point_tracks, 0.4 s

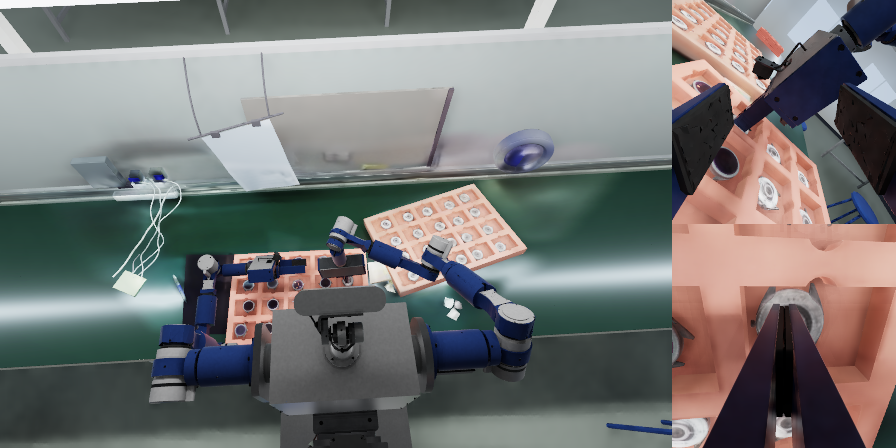R 39 204 1337, 14 46 87, 99 -11 -10, 0. L -117 145 1253, 100 -6 1, 2 23 -97, 60. Camera 1285, -2 -53 -85
0: (342.6, 267.5, 1.232)
1: (343.9, 279.4, 1.338)
2: (349.2, 278.9, 1.336)
10: (267.4, 267.9, 1.252)
11: (301.3, 269.9, 1.214)
12: (302.8, 262.0, 1.292)

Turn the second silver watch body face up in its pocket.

0: (345.0, 267.2, 1.233)
1: (346.6, 279.3, 1.339)
2: (352.0, 278.8, 1.337)
10: (268.2, 267.9, 1.252)
11: (302.2, 269.9, 1.214)
12: (303.7, 262.0, 1.292)
